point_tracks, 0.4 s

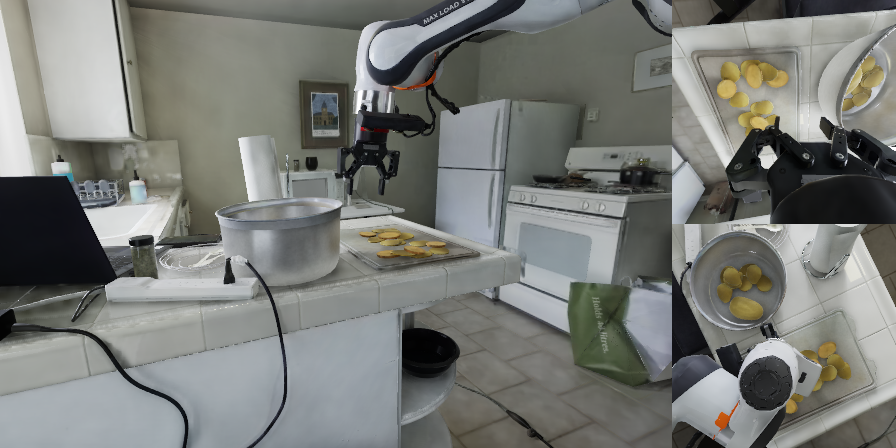R 68 -72 796, -7 96 26, -96 0 -27, 72. Camera 243, -3 -98 -21
0: (370.6, 139.5, 0.765)
1: (384.0, 193.2, 0.808)
2: (346.4, 192.3, 0.783)

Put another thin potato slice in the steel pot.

0: (397.1, 156.1, 0.783)
1: (408.5, 206.4, 0.835)
2: (378.2, 209.4, 0.787)
